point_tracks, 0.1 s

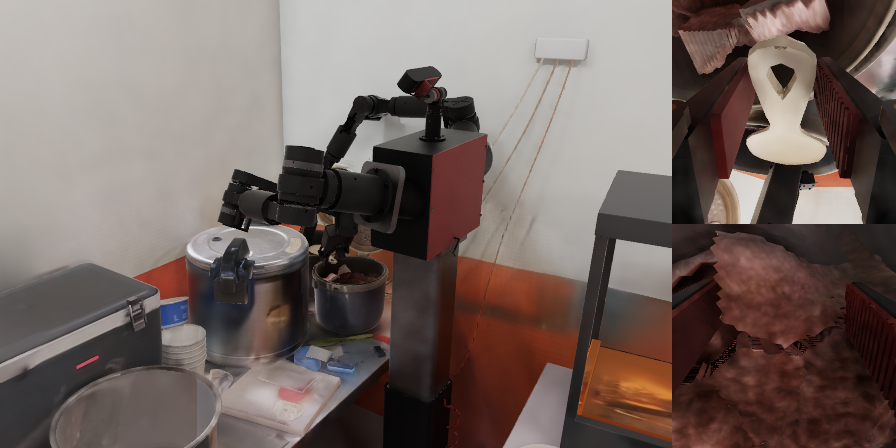R -141 150 2347, -23 83 50, -9 -53 84, 62. L -19 124 2033, -16 51 85, -93 21 -30, 32. Camera 1045, 0 -94 -34
0: (306.1, 237.2, 2.287)
1: (300.3, 268.8, 2.312)
2: (299.4, 256.5, 2.381)
10: (336.1, 243.7, 1.931)
11: (323.2, 262.6, 2.025)
12: (337.7, 259.1, 2.040)

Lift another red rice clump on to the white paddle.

0: (306.0, 237.2, 2.287)
1: (300.3, 268.9, 2.312)
2: (299.4, 256.4, 2.382)
10: (336.1, 243.7, 1.931)
11: (327.7, 261.5, 2.030)
12: (333.3, 260.2, 2.036)
